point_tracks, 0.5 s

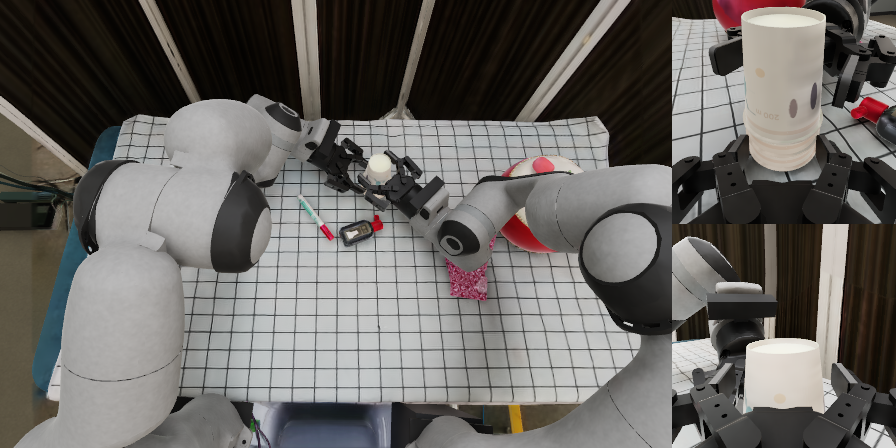R 91 -141 870, -70 -69 19, 71 -65 26, 85. L 72 -118 930, 83 45 33, -34 88 -33, 60. Camera 853, 1 -35 -94
0: (410.5, 198.9, 0.847)
1: (358.5, 178.8, 0.857)
2: (388.3, 152.2, 0.884)
10: (324.8, 154.3, 0.891)
11: (359.1, 191.3, 0.917)
12: (368.9, 165.2, 0.943)

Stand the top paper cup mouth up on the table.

0: (410.5, 198.8, 0.847)
1: (362.7, 175.1, 0.861)
2: (384.3, 155.8, 0.880)
10: (324.7, 154.5, 0.891)
11: (358.9, 191.5, 0.917)
12: (368.7, 165.5, 0.944)
